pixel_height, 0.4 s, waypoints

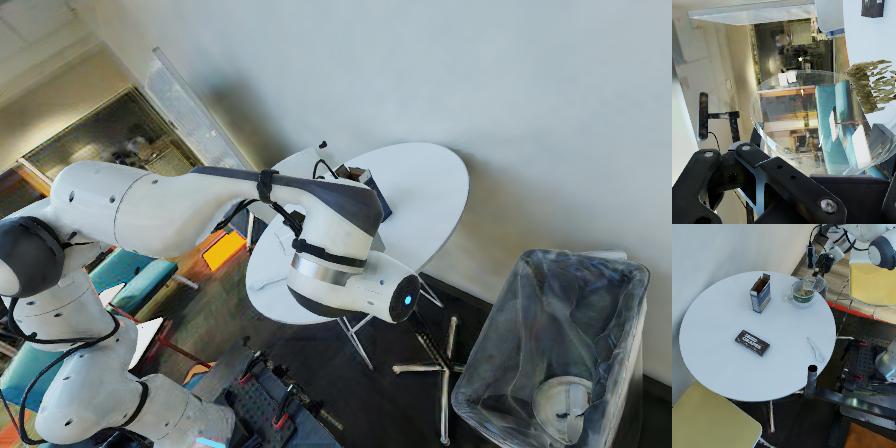R -294 334 569, -60 -1 80, -11 99 -7, 82. Camera 509, -29 50 81, 86 50 0

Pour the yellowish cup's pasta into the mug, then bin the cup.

R301229182500502513499
